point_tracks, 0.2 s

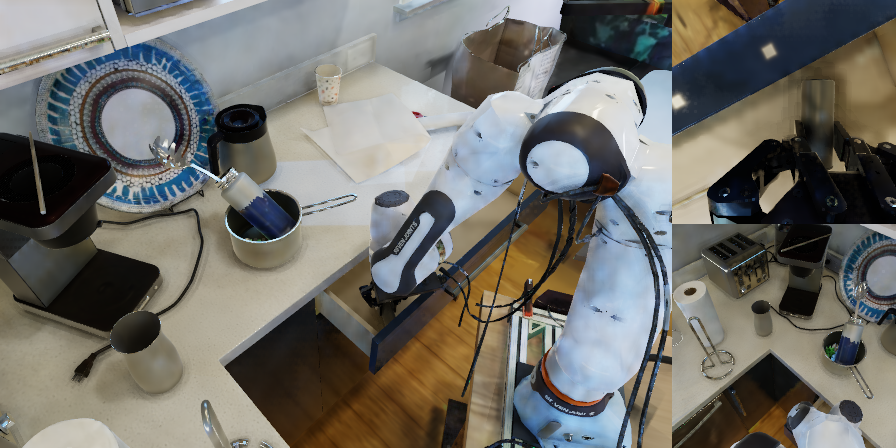R 126 210 1127, 4 76 64, -97 19 -16, 32. Camera 824, 0 -69 -72
0: (388.2, 275.2, 1.050)
1: (396.5, 306.2, 1.131)
2: (376.7, 310.9, 1.123)

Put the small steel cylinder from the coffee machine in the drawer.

0: (388.0, 274.7, 1.052)
1: (390.0, 307.3, 1.131)
2: (382.4, 309.0, 1.127)
